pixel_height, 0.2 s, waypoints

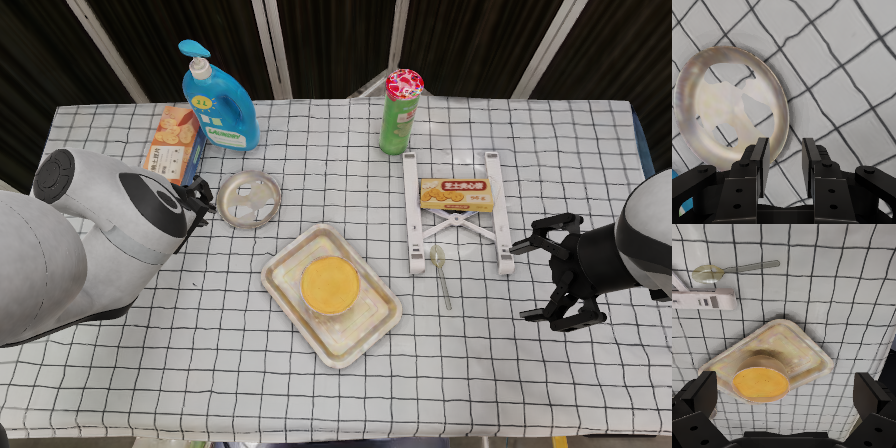R 251 588 152, -49 87 0, 0 0 -100, 85. L -266 739 325, 22 94 26, -60 34 -73, 22. Camera 839, -2 92 38, 100 2 0

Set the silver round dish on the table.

R522282251500500500500 L208216084499499500499
